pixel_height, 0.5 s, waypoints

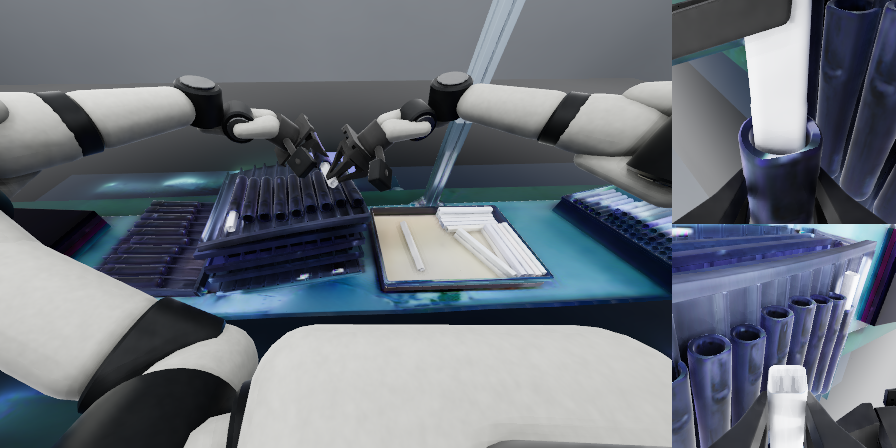R -5 264 394, -72 69 -8, -67 -72 -19, 17. L -37 265 470, 64 70 32, -68 71 -19, 29. Base. Camera 597, 0 72 69, 100 0 0

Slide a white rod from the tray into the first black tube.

R330171331501500499484 L321160330499500500488
